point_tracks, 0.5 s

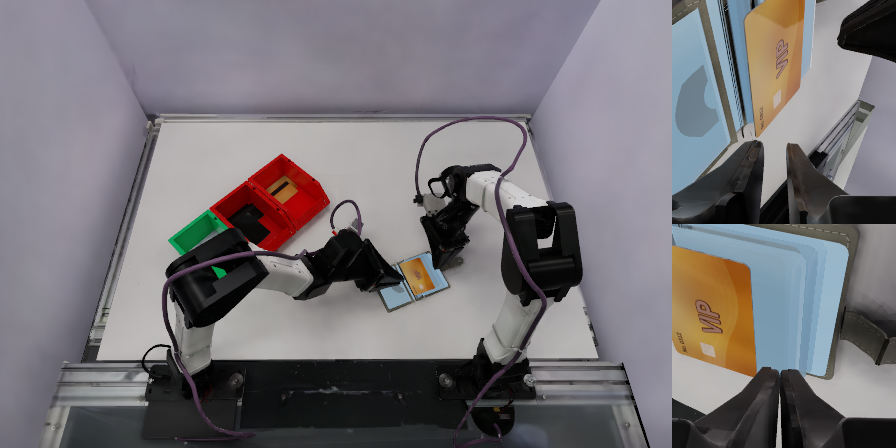R 237 90 993, -27 61 74, 88 -15 44, 0. L 137 122 968, 80 0 60, 48 -60 -64, 13. Camera 948, 0 -51 -86
0: (462.3, 231.7, 0.904)
1: (433.7, 263.0, 0.988)
2: (440.3, 261.4, 0.997)
10: (355.5, 281.9, 0.896)
11: (400.1, 273.7, 0.957)
12: (391.8, 281.2, 0.978)

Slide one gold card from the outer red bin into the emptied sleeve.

0: (454.7, 234.5, 0.899)
1: (428.5, 264.1, 0.989)
2: (435.5, 262.3, 0.997)
10: (350.7, 286.2, 0.911)
11: (397.9, 274.5, 0.960)
12: (391.4, 281.7, 0.983)
